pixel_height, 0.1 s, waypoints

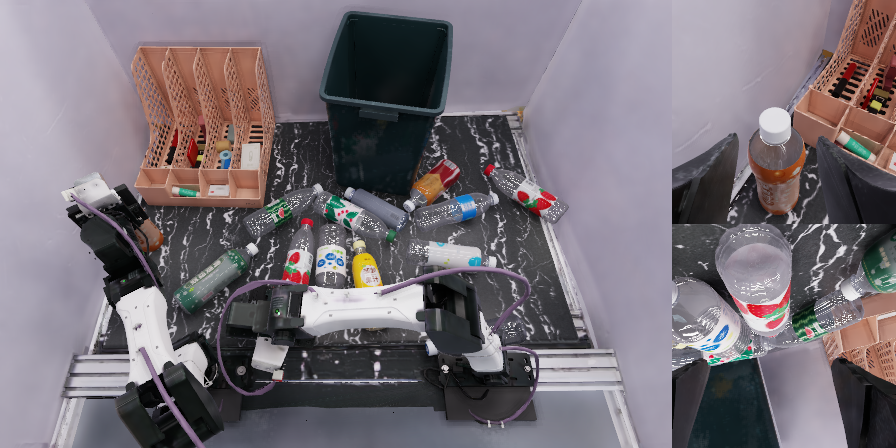R -117 824 312, -15 89 43, -96 -23 14, 85. L -476 692 467, -52 1 85, 85 0 52, 55. Camera 954, -1 86 51, 100 2 0

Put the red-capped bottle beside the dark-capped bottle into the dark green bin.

R292296108503500491501 L110201262500500501501
